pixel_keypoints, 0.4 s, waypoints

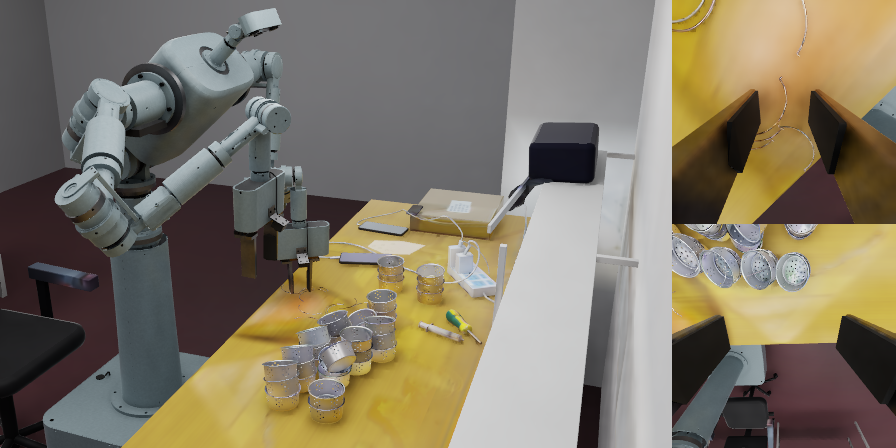R -152 76 1510, -3 94 35, -35 32 -88, 88. L -96 167 2021, 0 94 33, -97 8 -24, 40. Camera 887, 0 -94 -34

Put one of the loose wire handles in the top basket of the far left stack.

R424473501 L464544505457607506471604503
